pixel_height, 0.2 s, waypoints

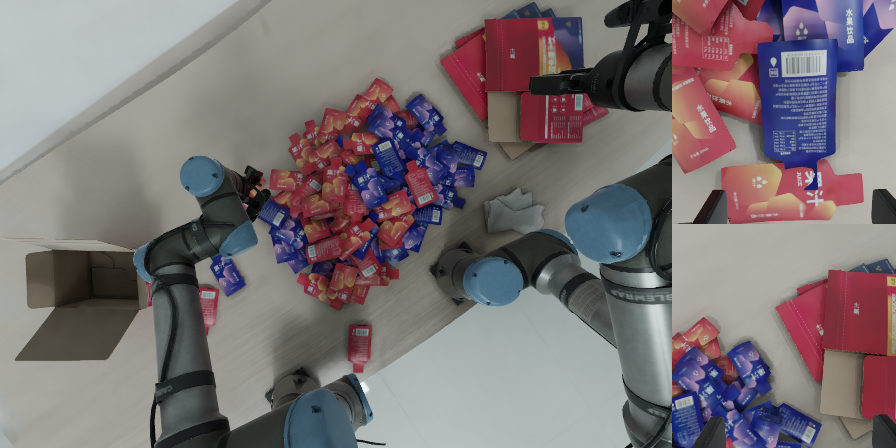R 384 560 281, -6 89 45, 99 0 13, 88. L -239 904 119, 3 100 -2, -53 0 -85, 88. Camera 999, 0 100 5, 100 0 0

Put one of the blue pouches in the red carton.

R557079439500500500500 L253202087502501503500
